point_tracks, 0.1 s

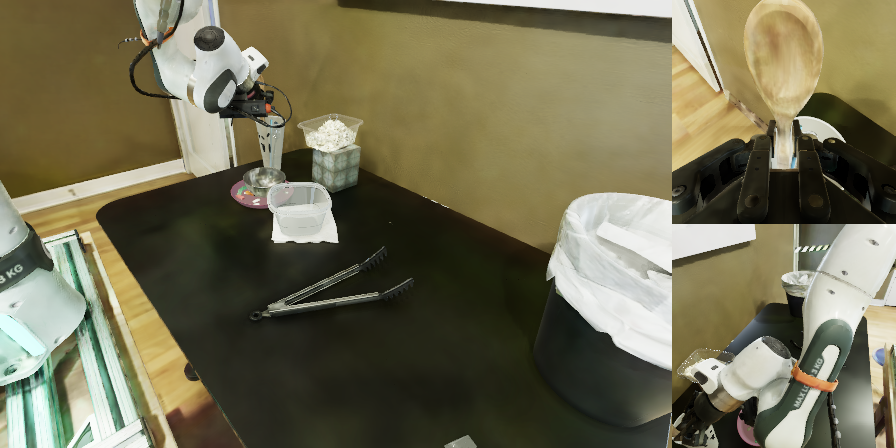R -244 -373 1060, 10 11 99, 99 1 -10, 20. Camera 500, 6 -83 -56
0: (246.9, 89.3, 0.941)
1: (254.4, 108.7, 1.062)
2: (266.6, 108.4, 1.058)

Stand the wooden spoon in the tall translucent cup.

0: (247.8, 91.4, 0.947)
1: (259.3, 109.4, 1.067)
2: (265.2, 109.1, 1.065)
